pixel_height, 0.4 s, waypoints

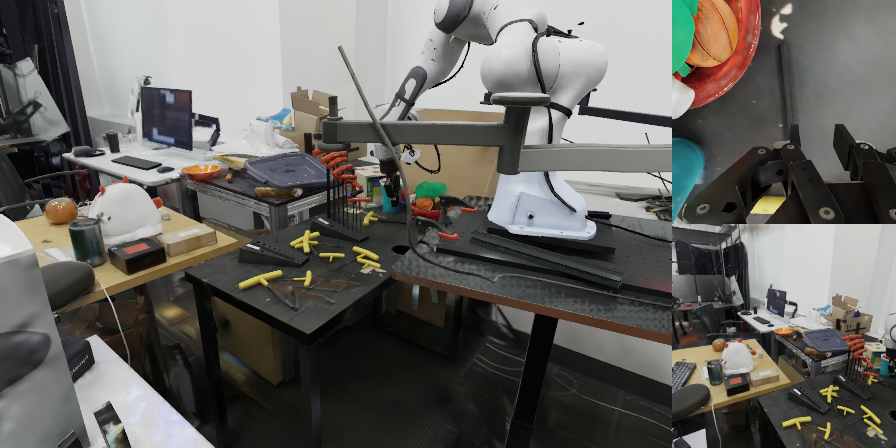R 213 503 1482, 17 98 -7, -36 -1 -93, 33. Camera 594, 0 37 93, 100 1 0

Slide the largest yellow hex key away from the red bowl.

R382219013503486509500
